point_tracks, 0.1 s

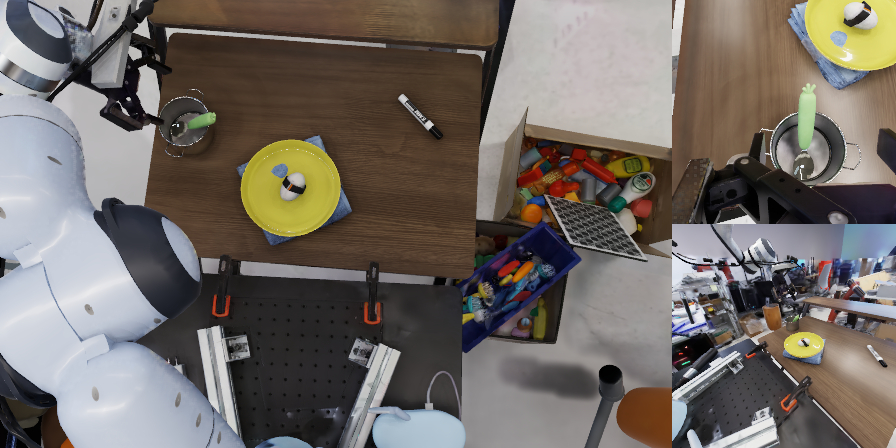R -286 -213 1063, 57 21 79, -9 98 -20, 87. Camera 1169, -1 -20 -98
0: (103.8, 67.8, 0.968)
1: (170.0, 67.7, 1.073)
2: (161.0, 127.1, 1.052)

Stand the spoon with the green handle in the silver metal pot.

done
